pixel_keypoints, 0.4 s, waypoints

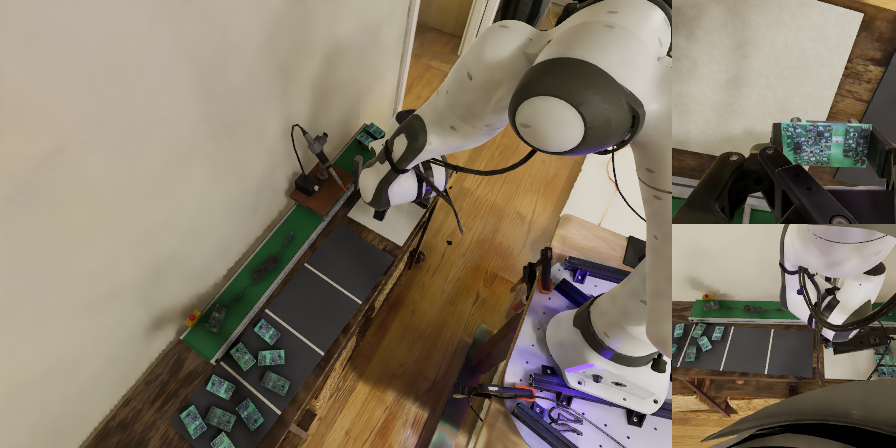R 128 -42 1076, -7 49 87, -36 80 -48, 61. Camera 993, 0 -51 -86

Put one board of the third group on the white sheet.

R563406553558436539551451560
